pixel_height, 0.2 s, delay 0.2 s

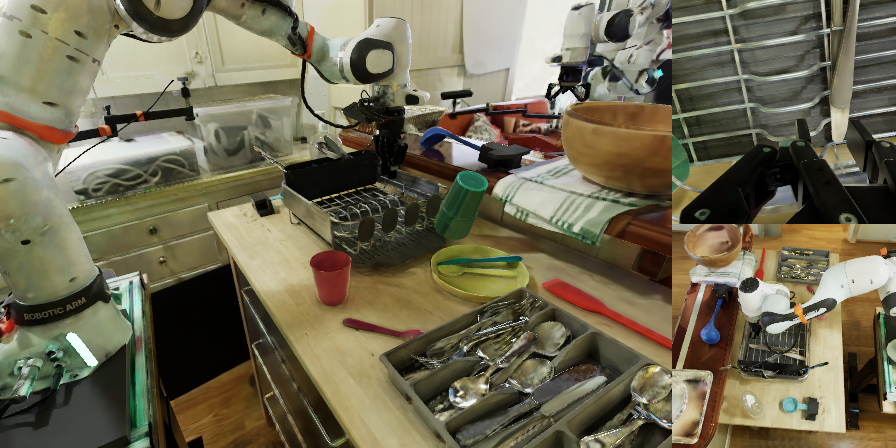R 123 287 873, -1 100 1, -36 -1 93, 31. Camera 428, -2 44 90, 100 5 0

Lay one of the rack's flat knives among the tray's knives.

R375179122498498501502
